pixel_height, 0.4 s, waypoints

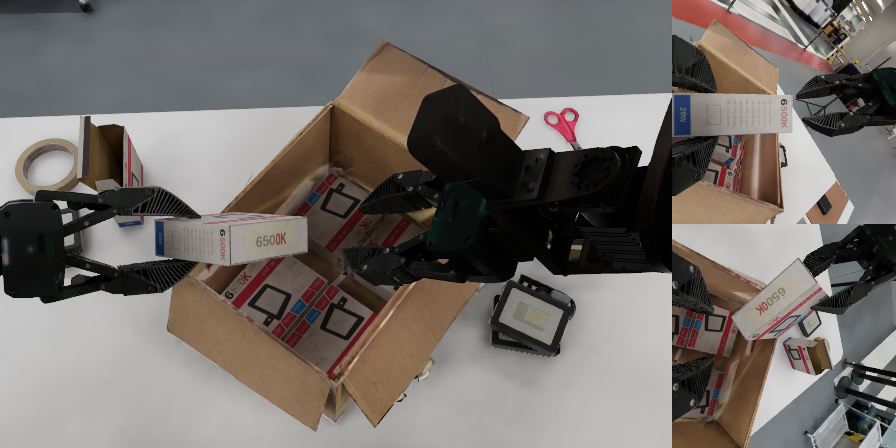R 22 535 285, -65 69 32, 36 -9 93, 41. L -140 553 288, 89 38 26, 0 57 -82, 37. Camera 838, 0 88 48, 100 0 0

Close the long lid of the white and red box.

R488215272493555504498 L316199293525522545483
